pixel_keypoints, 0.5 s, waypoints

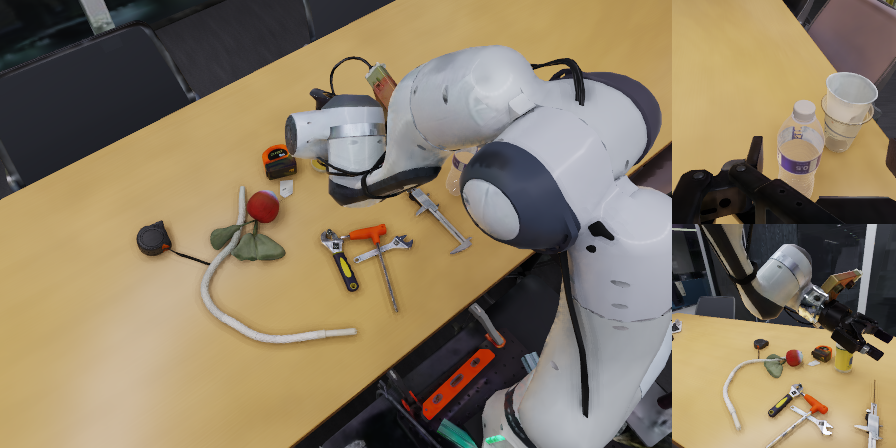R 211 -186 1065, 84 -11 53, 41 77 -49, 89. Camera 1057, 0 -53 -85

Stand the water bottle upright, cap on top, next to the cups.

done
